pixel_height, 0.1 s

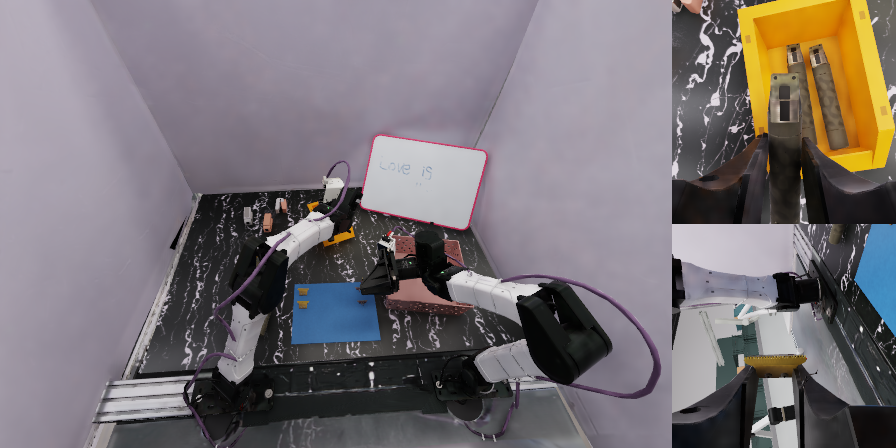R 85 652 336, -98 20 -5, 20 98 4, 25. L -20 701 612, -27 56 79, 96 11 24, 22. Camera 826, 1 76 64, 100 -1 0

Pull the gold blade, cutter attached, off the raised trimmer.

R364286191509500513475 L328215121497491489478
